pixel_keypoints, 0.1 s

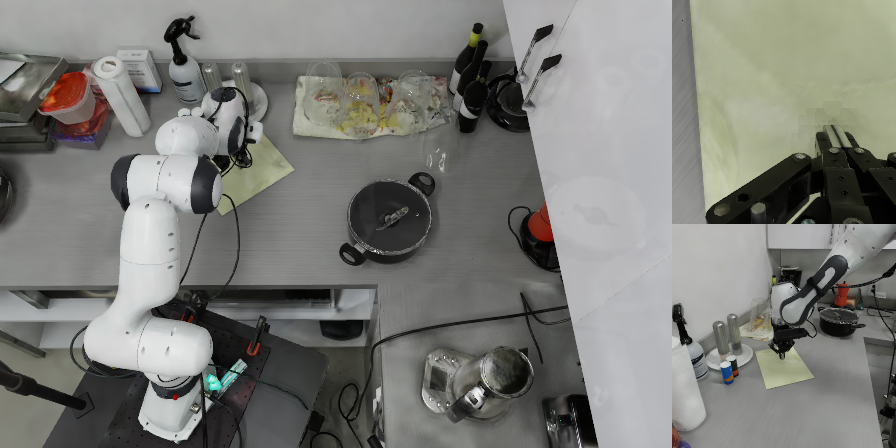R -304 -189 1713, -2 46 89, -64 -68 34, 0. Camera 1474, 0 -45 -89

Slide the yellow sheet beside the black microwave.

R401378508409414507405407507
